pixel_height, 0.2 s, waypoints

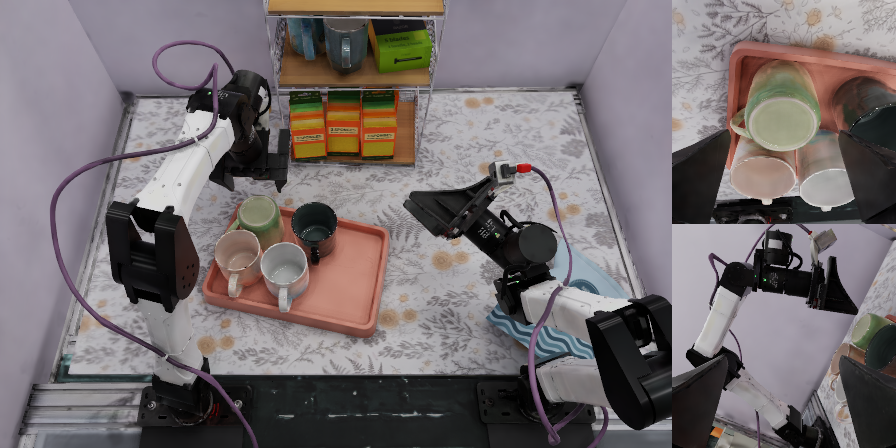R 113 707 457, -74 -29 61, 0 91 42, 90. L -176 815 567, 3 96 28, 100 -1 -6, 89. Camera 975, -2 86 50, 100 3 0

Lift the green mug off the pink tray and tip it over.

R417199268500500500500 L254186161497502501501
